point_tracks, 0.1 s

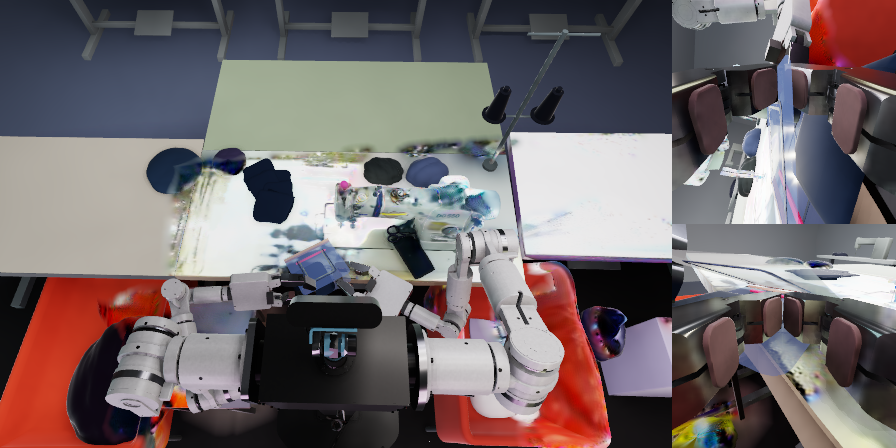R -5 162 1462, -83 -42 37, 55 -75 38, 17. L -71 219 1386, 99 -6 11, -4 72 70, 13. Camera 1393, -1 -46 -89
0: (362.7, 284.0, 1.417)
1: (331.7, 272.4, 1.454)
2: (337.3, 264.4, 1.469)
10: (280.6, 290.1, 1.373)
11: (315.6, 290.4, 1.398)
12: (315.6, 284.6, 1.375)

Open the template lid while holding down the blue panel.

10: (280.0, 289.6, 1.370)
11: (315.1, 290.8, 1.398)
12: (315.0, 282.7, 1.368)
